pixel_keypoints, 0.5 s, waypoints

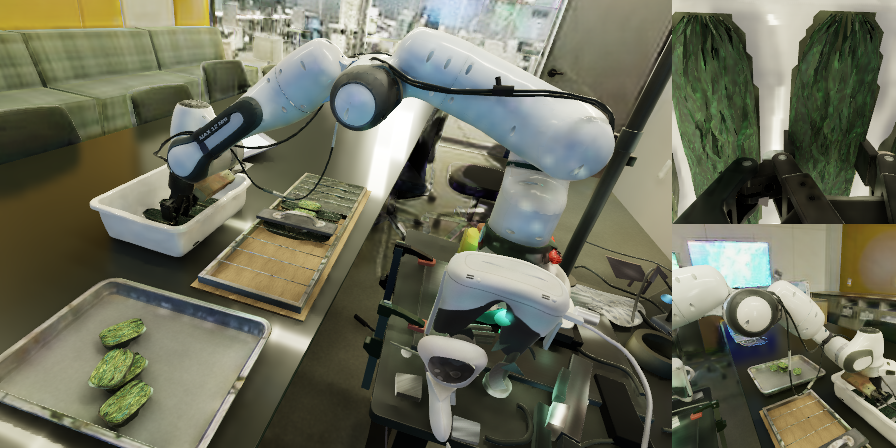R -434 -5 1036, -33 78 53, -29 45 -84, 45. Camera 586, 12 -86 -50

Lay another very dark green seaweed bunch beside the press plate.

R349419474346474460340479493
